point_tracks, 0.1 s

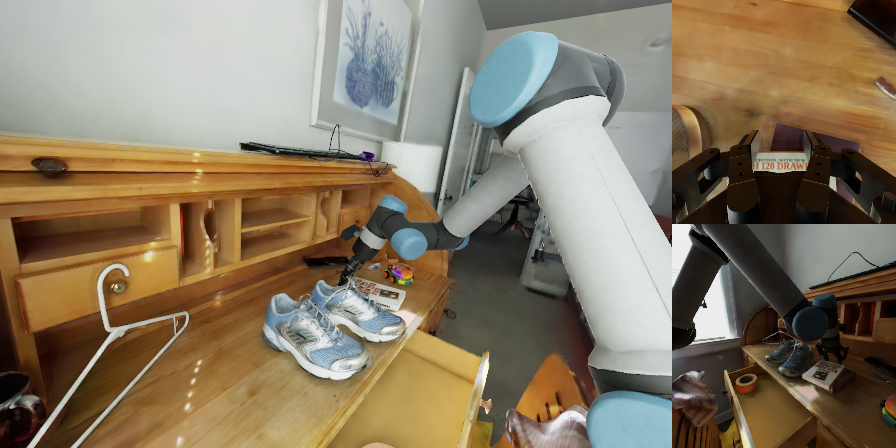R 30 177 859, -46 80 38, 42 -18 89, 46. Camera 571, 10 -96 -24
0: (364.3, 250.8, 0.814)
1: (341.4, 283.7, 0.830)
2: (349.4, 276.1, 0.889)

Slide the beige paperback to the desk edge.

0: (364.9, 246.7, 0.811)
1: (341.9, 279.7, 0.826)
2: (349.9, 272.3, 0.886)
